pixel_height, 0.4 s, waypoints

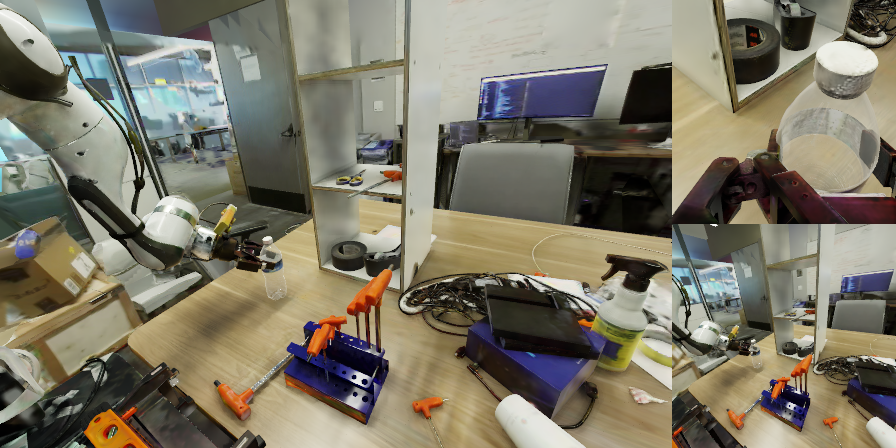R -225 428 704, 87 46 16, 19 -2 -98, 56. Camera 553, -3 42 91, 100 8 0

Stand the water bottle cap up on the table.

R272259123502499499460
